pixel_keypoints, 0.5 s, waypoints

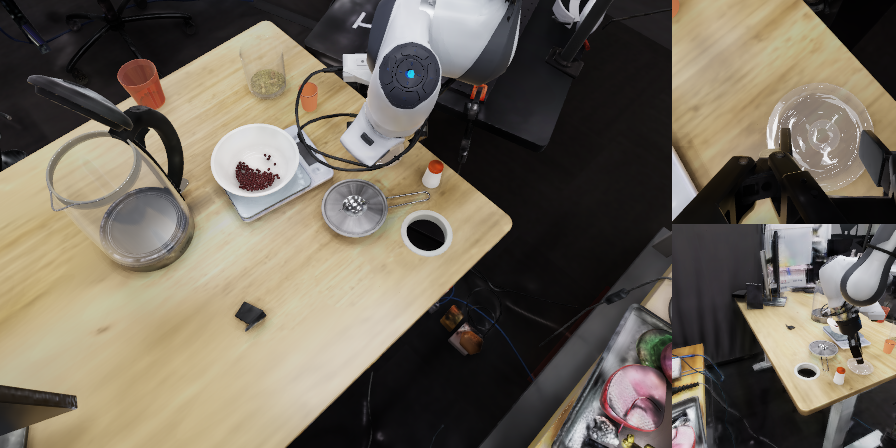R 88 -162 827, 1 2 100, 100 -1 -1, 53. Camera 715, 0 -45 -89

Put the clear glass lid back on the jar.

R554354526529377522563377522
